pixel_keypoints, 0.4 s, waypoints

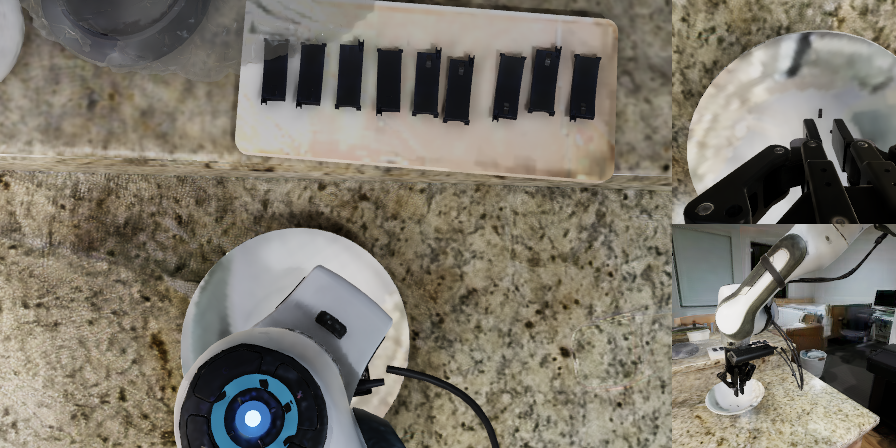R -38 138 728, 1 14 99, -99 15 -1, 17. Camera 803, -1 -12 -99

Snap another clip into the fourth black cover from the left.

R443741541470724534435731534
